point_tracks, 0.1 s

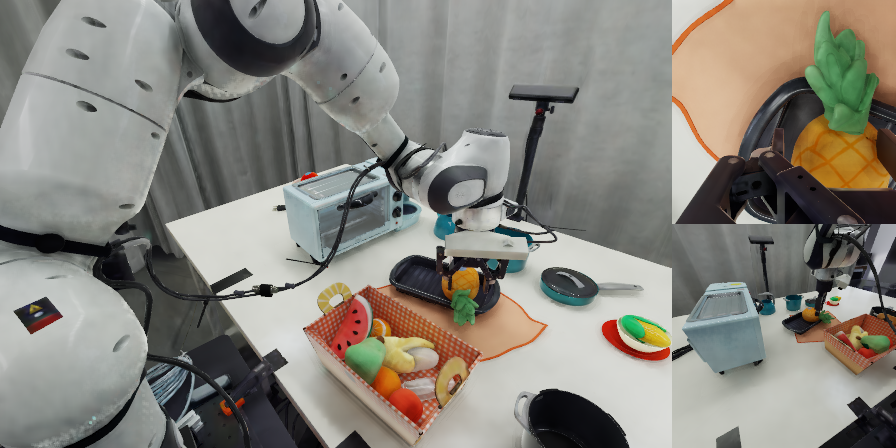R 291 142 732, 10 87 48, -96 -4 27, 70. Camera 561, -8 -88 -48
0: (472.6, 241.9, 0.675)
1: (489.2, 289.7, 0.720)
2: (445.9, 285.9, 0.744)

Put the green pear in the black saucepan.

0: (473.6, 228.7, 0.659)
1: (490.3, 278.6, 0.704)
2: (445.8, 275.0, 0.728)
